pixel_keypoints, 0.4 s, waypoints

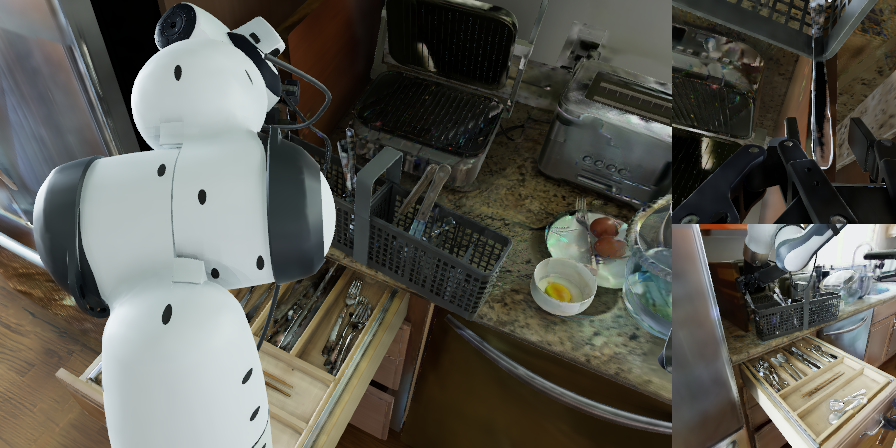R -104 -226 1060, 31 10 95, -94 -10 32, 41. Camera 866, 0 -66 -75

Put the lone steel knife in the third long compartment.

R420292516461324515434322513
